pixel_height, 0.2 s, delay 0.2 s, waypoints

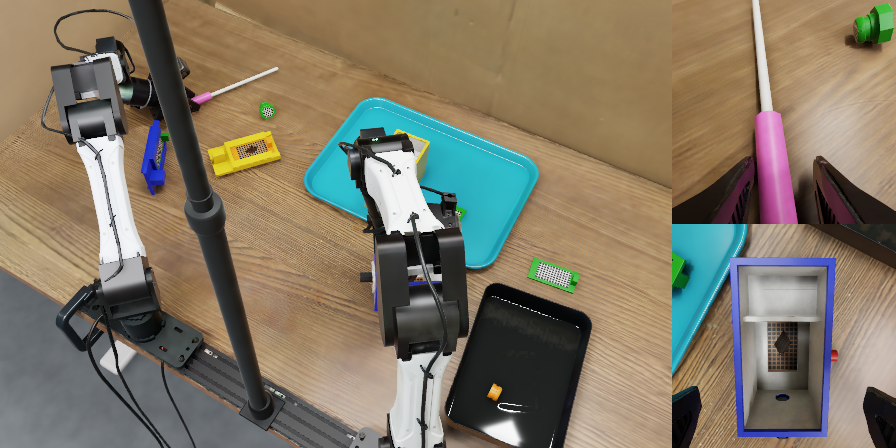R 106 932 576, 26 97 0, 3 -1 -100, 89. L -321 1046 1036, 76 55 33, 41 -2 -91, 35. Camera 1067, -1 83 56, 100 1 0

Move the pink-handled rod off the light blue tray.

R408264100500500501501 L183089062503500500501
